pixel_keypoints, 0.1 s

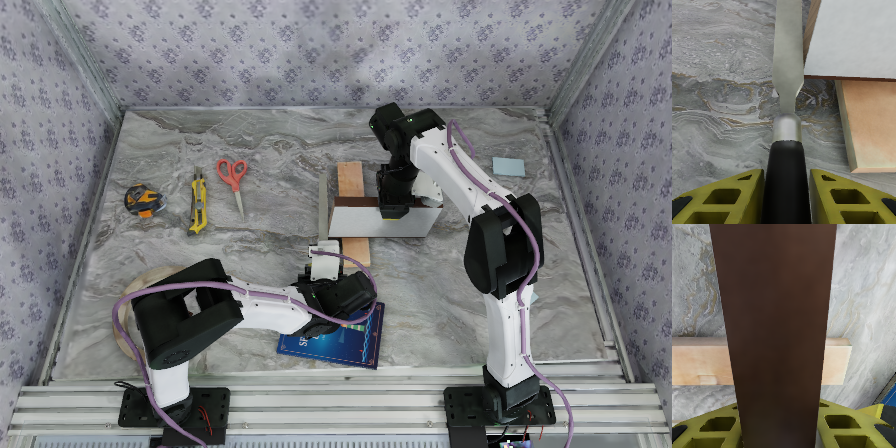R 106 -35 989, -13 50 86, 6 87 -49, 22. L -26 92 1012, -3 -42 91, 100 -2 3, 21. Camera 971, 0 -49 -87

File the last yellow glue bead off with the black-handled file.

R563425511548469505549481516 L494633489499587492490587493
